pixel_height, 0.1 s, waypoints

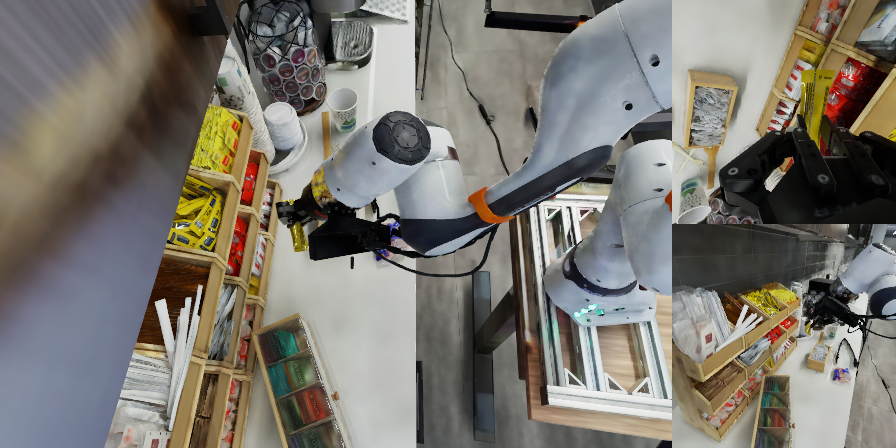R -152 650 348, -54 83 14, -82 -49 -30, 23. Camera 932, -11 88 46, 99 12 0

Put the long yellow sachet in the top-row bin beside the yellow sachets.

R277203348488523524477
